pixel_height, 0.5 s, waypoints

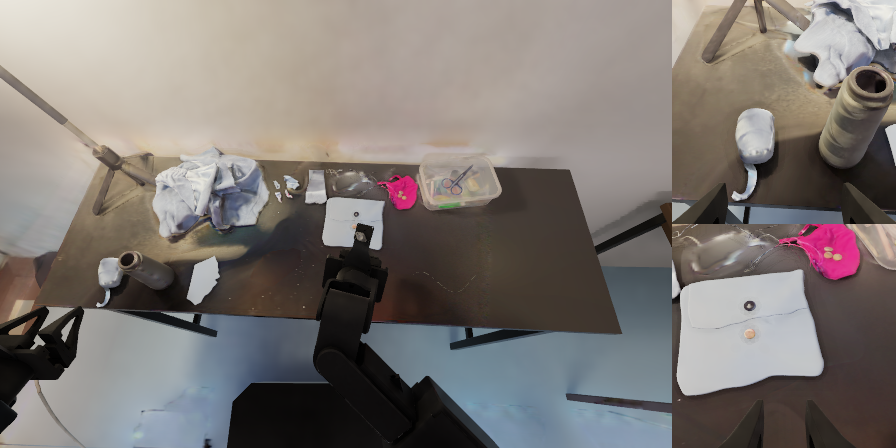R 39 561 203, 20 62 76, 97 0 -25, 20. L -453 510 83, 0 50 87, 100 0 0, 55. Camera 659, -1 90 43, 100 2 0

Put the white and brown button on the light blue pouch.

R367262117502499499501 L059314149500500500501
